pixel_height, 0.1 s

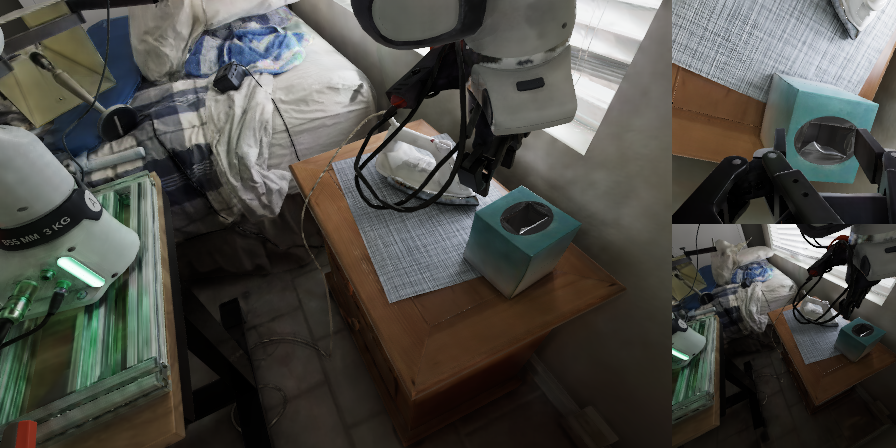R 181 332 371, 17 97 19, 73 -26 64, 54. Camera 561, -9 73 67, 99 13 0

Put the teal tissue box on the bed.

R511211181493521504500
